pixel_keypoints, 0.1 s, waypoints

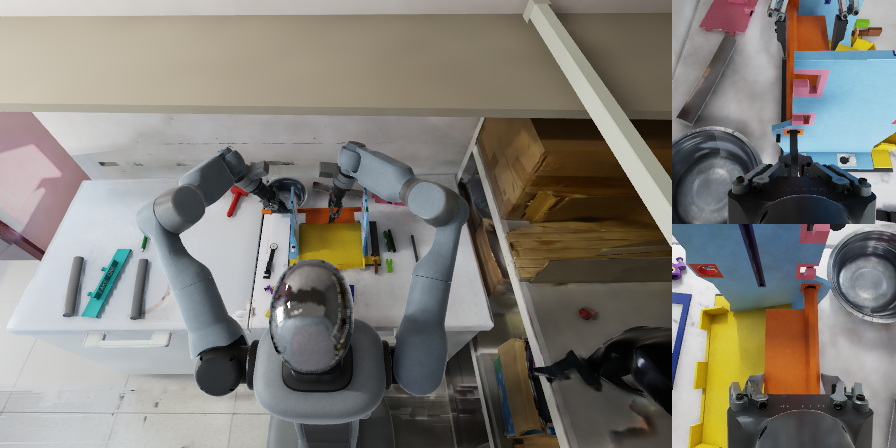R -23 -37 1287, -25 55 79, -3 -82 57, 69. L -186 -50 1303, 50 46 74, 2 84 -54, 10. Camera 1177, -1 -56 -83

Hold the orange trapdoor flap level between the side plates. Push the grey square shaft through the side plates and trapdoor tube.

R502455500494493509494477491 L430455500450487497451473503
